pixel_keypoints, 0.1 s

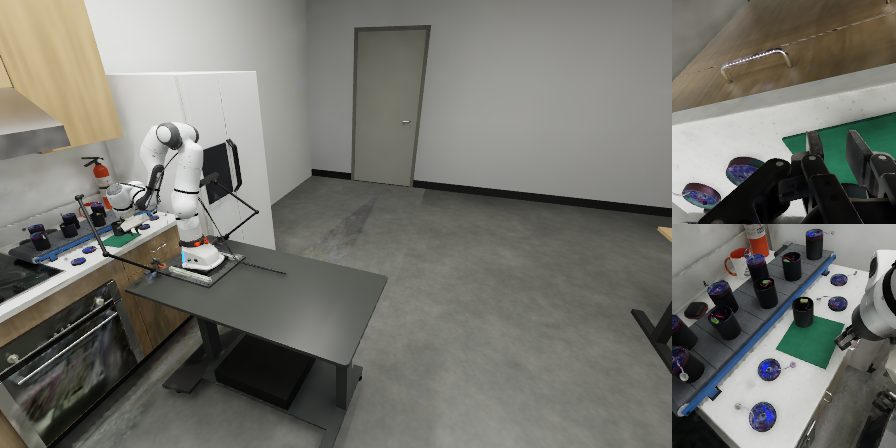R -1129 47 1793, -20 62 76, -65 49 -58, 22. Camera 1081, 0 -89 -45

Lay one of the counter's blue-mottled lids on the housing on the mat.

R299478531311500527296508512
